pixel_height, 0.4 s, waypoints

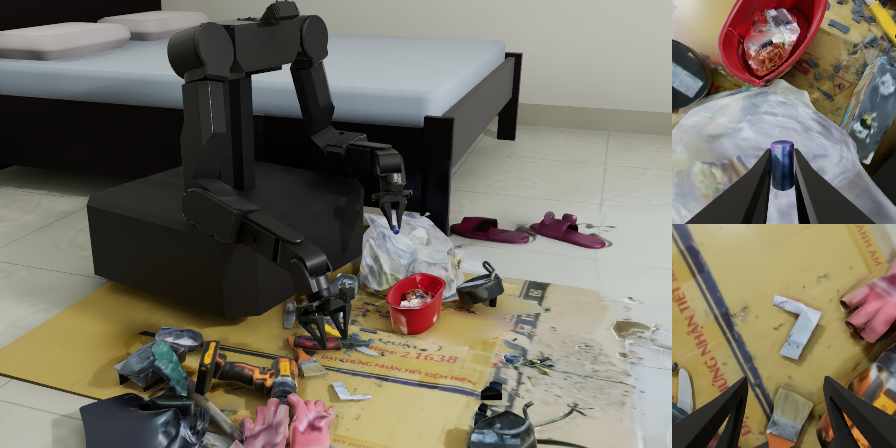R -5 792 1448, 32 89 -33, -72 0 -69, 59. L 159 702 1906, 10 90 -43, -99 5 -13, 17. Camera 898, 0 34 94, 100 0 0

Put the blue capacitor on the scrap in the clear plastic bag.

R334338106499500500501 L390208220509519486494
